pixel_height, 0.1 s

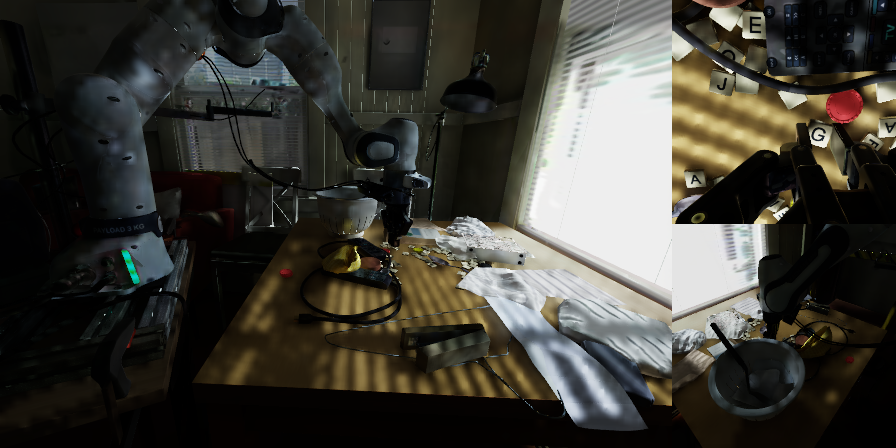R 180 281 778, 1 100 2, -36 -1 93, 22. Camera 324, 0 28 96, 100 -2 0

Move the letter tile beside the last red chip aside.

R399251021498496502478
